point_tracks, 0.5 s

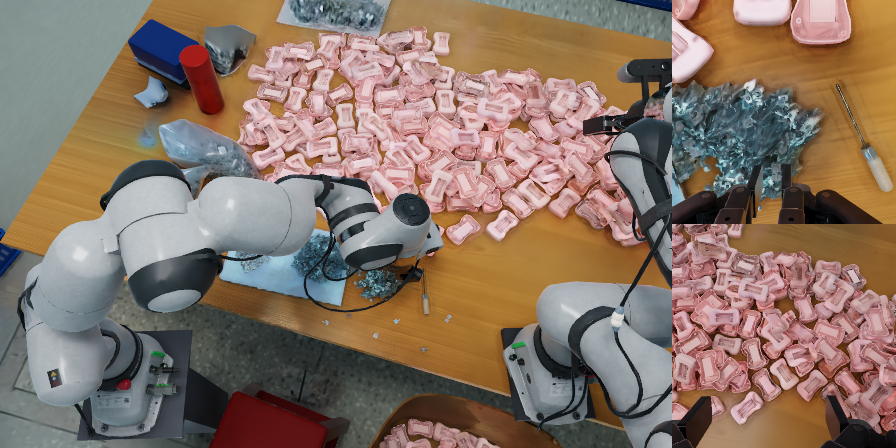R 528 -181 991, -2 -5 100, 100 -3 2, 90. L 133 126 1234, 0 43 90, 89 41 -20, 20. Camera 1225, 0 -43 -90
0: (647.7, 120.7, 0.871)
1: (580.7, 131.3, 0.990)
2: (636.9, 129.5, 0.992)
10: (396.6, 257.6, 1.126)
11: (398.7, 279.7, 1.230)
12: (383.8, 272.5, 1.238)

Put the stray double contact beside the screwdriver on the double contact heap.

10: (431.2, 274.4, 1.098)
11: (431.5, 296.9, 1.201)
12: (413.6, 286.5, 1.211)
